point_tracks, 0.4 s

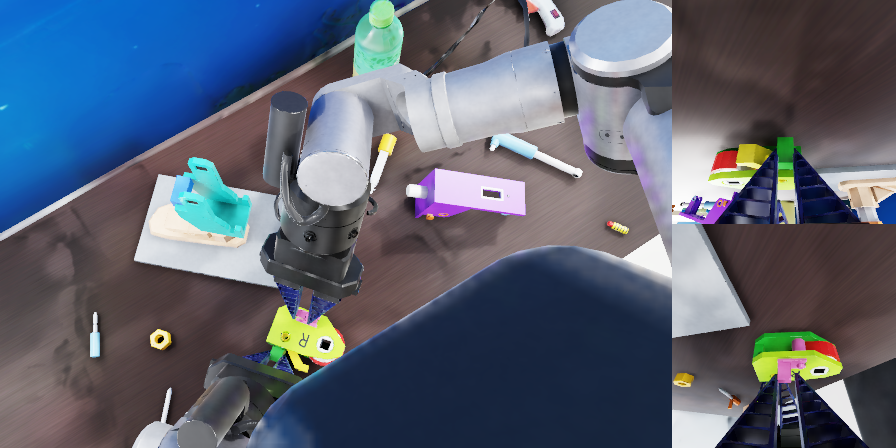R -42 115 825, -15 65 75, 94 32 -9, 19. L -80 177 843, 14 -12 98, -95 -29 10, 16. Camera 878, 0 -29 -96
0: (314.9, 256.6, 0.736)
1: (289.1, 308.7, 0.827)
2: (317.3, 318.8, 0.824)
10: (250.6, 394.0, 0.725)
11: (262.0, 354.9, 0.845)
12: (288.0, 363.5, 0.841)

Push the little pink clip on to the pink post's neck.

0: (315.0, 256.7, 0.736)
1: (289.4, 308.8, 0.827)
2: (316.9, 318.7, 0.824)
10: (251.4, 393.1, 0.724)
11: (257.4, 352.5, 0.845)
12: (294.2, 364.9, 0.840)
